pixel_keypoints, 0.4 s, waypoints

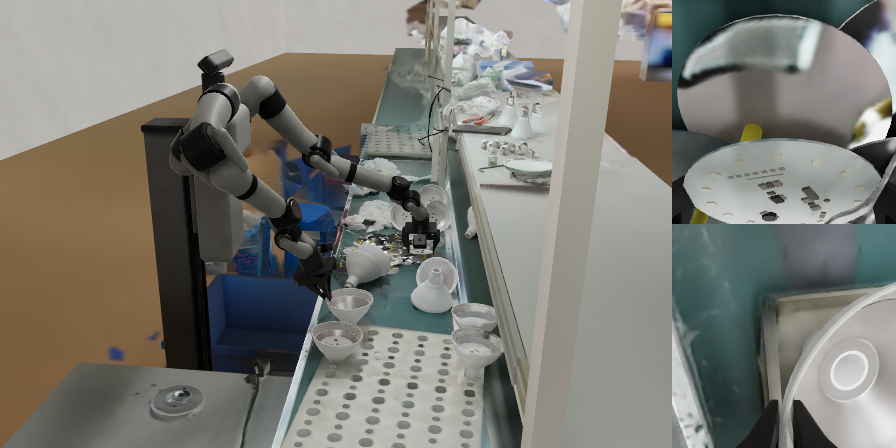R -21 181 1707, 36 84 39, 90 -22 -37, 6. L 282 87 2258, 8 86 51, -99 0 15, 76. Camera 879, 0 -94 -34

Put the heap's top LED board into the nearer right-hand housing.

R474549500488609499495606501 L583490500571536499597535500
